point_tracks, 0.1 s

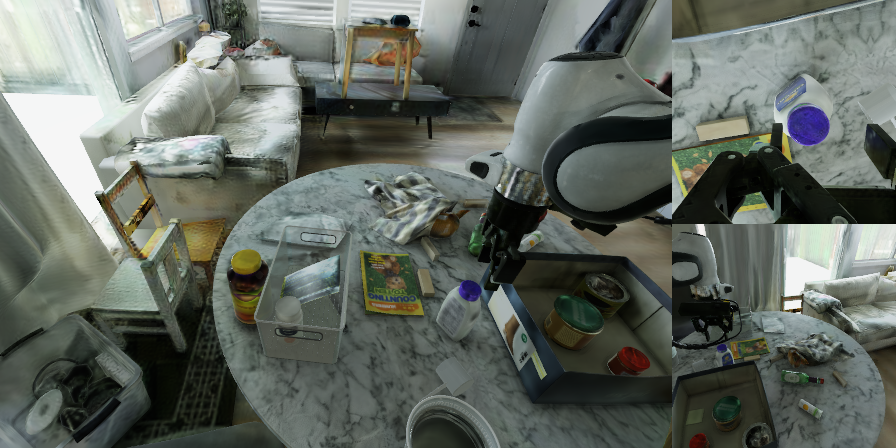R 268 85 573, -2 79 61, -19 60 -78, 64. Camera 595, 5 -78 -63
0: (511.6, 217.4, 0.499)
1: (483.7, 255.8, 0.605)
2: (492.1, 289.8, 0.540)

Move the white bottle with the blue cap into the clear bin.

0: (508.1, 213.2, 0.499)
1: (477.8, 251.8, 0.606)
2: (486.7, 285.6, 0.541)
